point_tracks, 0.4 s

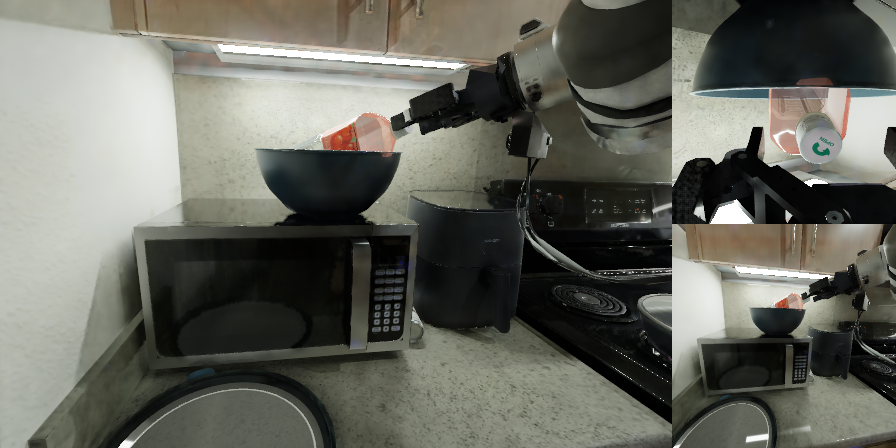R 114 -156 526, -72 16 67, -65 14 -74, 88. Camera 402, 3 -98 -21
0: (483.2, 95.5, 0.445)
1: (422.2, 129.8, 0.566)
2: (388.9, 124.7, 0.486)

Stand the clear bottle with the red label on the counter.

0: (475.9, 94.5, 0.450)
1: (417.6, 128.6, 0.572)
2: (383.2, 123.1, 0.492)
